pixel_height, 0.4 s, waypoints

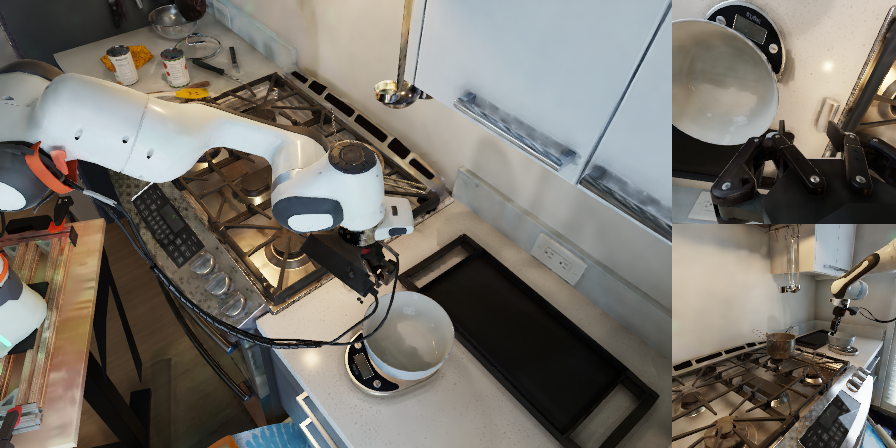R 74 796 577, 14 99 10, -73 3 68, 58. Camera 940, 1 74 67, 100 -1 0

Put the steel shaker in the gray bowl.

R356269114526501498499
